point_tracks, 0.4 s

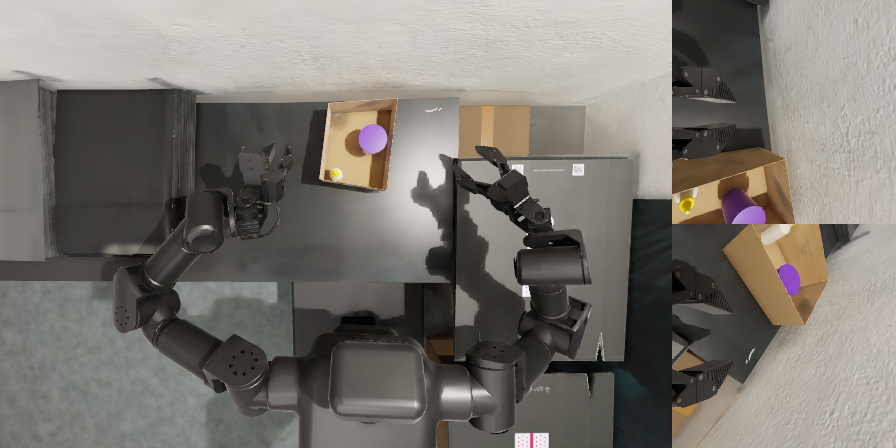R 336 -165 937, -40 -64 66, 76 -63 -15, 61. L -144 -187 940, 11 -67 73, 99 12 -3, 28. Camera 1149, -3 8 -100
0: (500.5, 186.1, 0.858)
1: (454.9, 169.6, 0.943)
2: (480.8, 148.6, 0.931)
10: (268.4, 178.0, 0.852)
11: (289.0, 151.9, 0.939)
12: (270.6, 149.7, 0.941)

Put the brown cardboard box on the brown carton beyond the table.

0: (477.7, 185.3, 0.853)
1: (433.6, 175.5, 0.945)
2: (452.9, 152.8, 0.933)
10: (259.3, 177.8, 0.853)
11: (280.9, 151.7, 0.940)
12: (261.6, 149.5, 0.942)
